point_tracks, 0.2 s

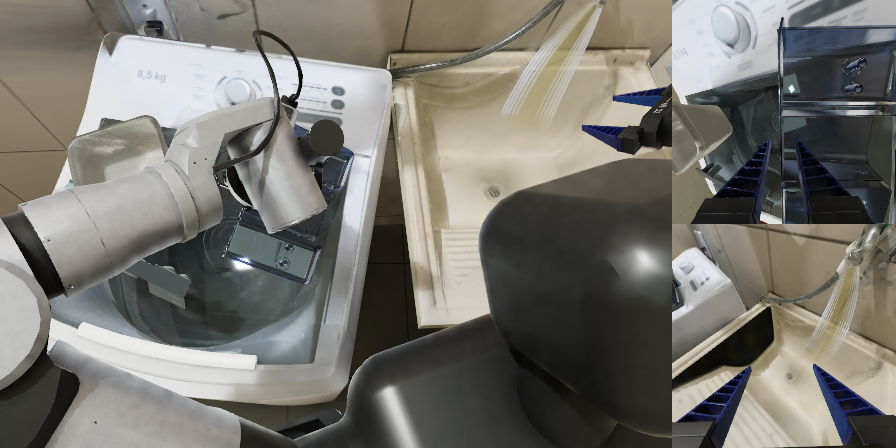R 453 -189 723, -56 -34 76, 74 -61 28, 91. L -133 -62 692, -23 -5 97, 90 37 23, 36. Camera 988, 2 -40 -92
0: (687.2, 123.5, 0.632)
1: (584.4, 130.3, 0.708)
2: (621.7, 95.0, 0.739)
10: (257.8, 182.5, 0.575)
11: (270.0, 192.5, 0.698)
12: (237.4, 179.1, 0.685)

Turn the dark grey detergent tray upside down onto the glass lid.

0: (687.2, 123.5, 0.632)
1: (591.6, 123.5, 0.713)
2: (615.0, 101.3, 0.733)
10: (257.8, 182.5, 0.575)
11: (259.6, 188.2, 0.694)
12: (247.9, 183.5, 0.690)
